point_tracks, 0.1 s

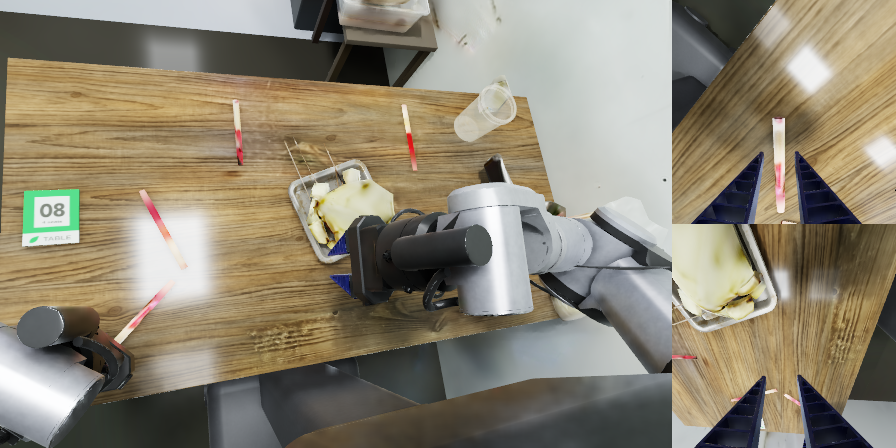R -2 66 600, -47 14 87, 9 99 -11, 33. L -359 191 594, -30 23 93, -76 -64 -9, 33. Camera 734, 30 -23 -93
0: (376.9, 261.1, 0.495)
1: (333.5, 248.6, 0.603)
2: (336.5, 281.9, 0.597)
10: (86.5, 350.7, 0.483)
11: (97.3, 333.9, 0.592)
12: (124.4, 354.3, 0.597)

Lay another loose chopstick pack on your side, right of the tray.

0: (377.0, 260.4, 0.495)
1: (333.6, 248.0, 0.603)
2: (336.6, 281.4, 0.597)
10: (87.3, 351.0, 0.487)
11: (98.6, 335.3, 0.596)
12: (122.8, 353.5, 0.600)
